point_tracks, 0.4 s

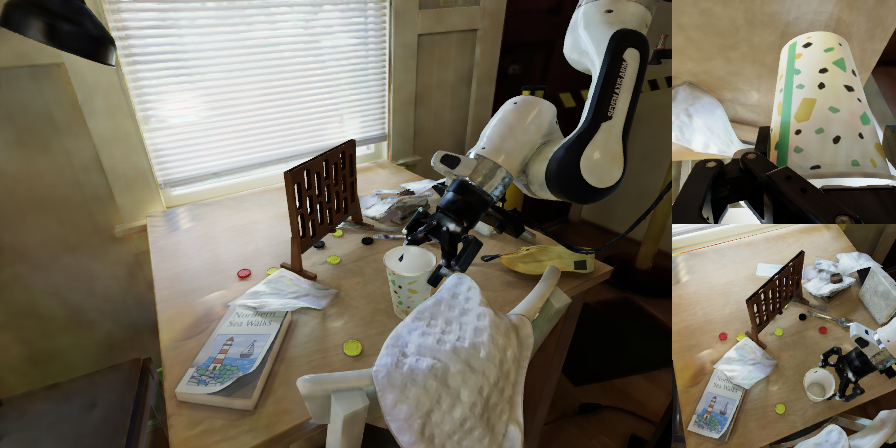R 138 84 646, -56 82 8, 43 38 -82, 81. Camera 501, -6 -88 -47
0: (455.8, 215.2, 0.636)
1: (398.8, 259.0, 0.688)
2: (434.3, 287.2, 0.605)

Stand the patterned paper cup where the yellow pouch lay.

0: (450.5, 233.1, 0.660)
1: (393.9, 272.3, 0.711)
2: (427.3, 302.3, 0.629)
